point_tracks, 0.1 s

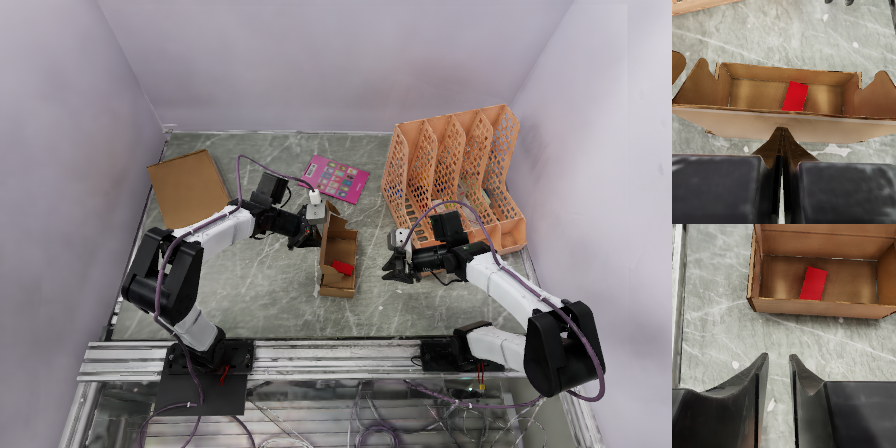R 125 121 921, -89 21 41, 3 -87 49, 20. L -37 49 937, 87 30 39, -3 83 -55, 0. Camera 943, 4 -52 -85
0: (433.4, 264.5, 0.872)
1: (386.1, 279.7, 0.911)
2: (385.4, 264.9, 0.931)
10: (277.7, 229.5, 0.890)
11: (321.3, 246.4, 0.932)
12: (321.7, 239.7, 0.943)

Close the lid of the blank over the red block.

0: (433.7, 266.5, 0.873)
1: (386.5, 282.9, 0.908)
2: (385.5, 268.3, 0.929)
10: (281.0, 228.7, 0.890)
11: (323.3, 246.0, 0.937)
12: (323.6, 239.3, 0.948)
